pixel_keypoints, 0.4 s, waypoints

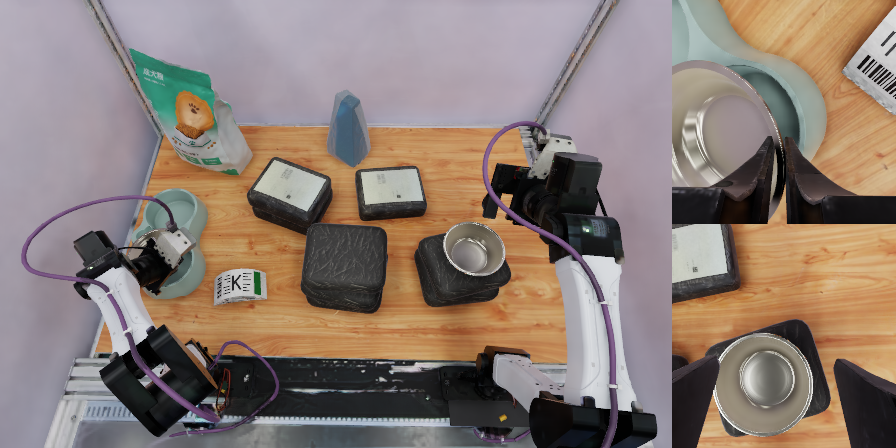R 339 -40 793, 1 -36 93, 99 13 4, 85. L -370 98 922, 32 -17 93, 69 72 -10, 8. Camera 947, -1 -51 -86

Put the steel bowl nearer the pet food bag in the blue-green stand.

R700503500 L301591523346570517341560516
